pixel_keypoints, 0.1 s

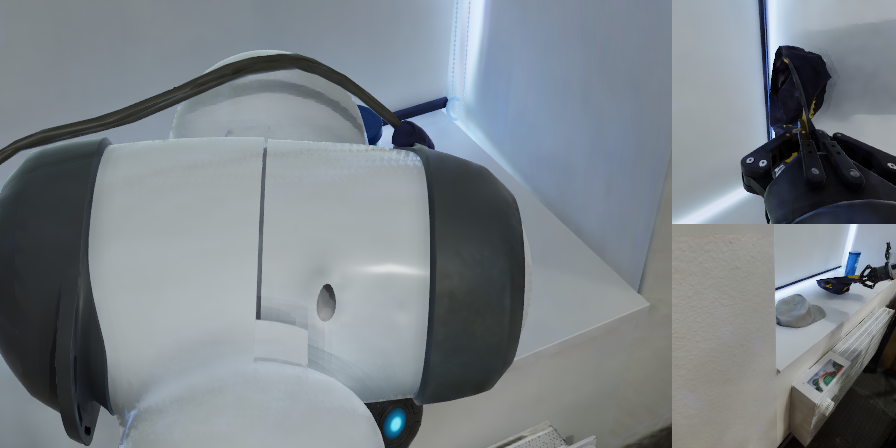R -148 126 1106, -55 -7 83, 22 95 22, 6. Camera 919, 0 -77 -64

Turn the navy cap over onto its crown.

R410732507352689508358715507
